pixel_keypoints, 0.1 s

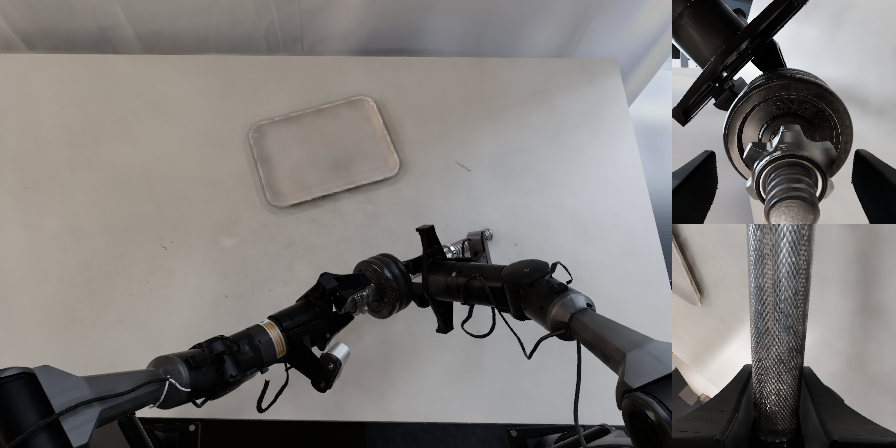R 102 82 866, -65 0 76, 22 96 18, 24. L 23 112 801, 77 -28 58, -26 69 68, 78. Camera 930, -1 -41 -91

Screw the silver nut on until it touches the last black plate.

R628581495564563498566580493 L448663505521662477510566531
